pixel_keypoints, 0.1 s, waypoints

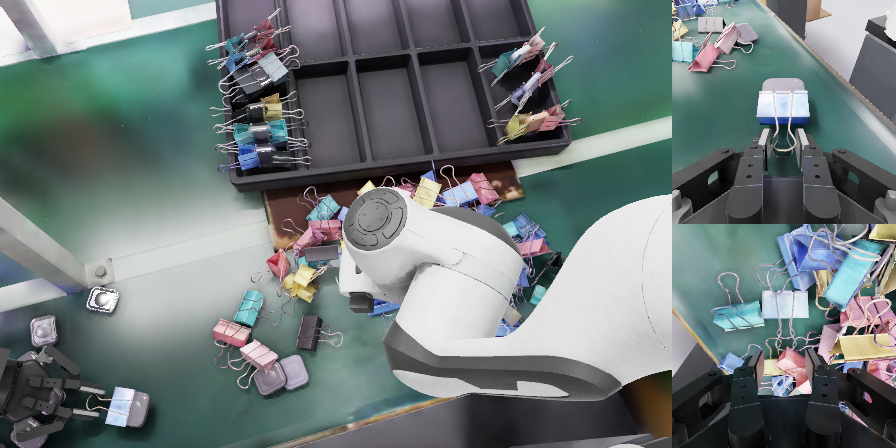R 143 118 868, 32 38 87, 8 -92 37, 38. L -360 258 863, 79 33 52, -16 93 -34, 22. Camera 936, 0 -37 -93

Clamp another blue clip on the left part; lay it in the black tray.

R581590527595652525597600523 L170741479254775500258754491
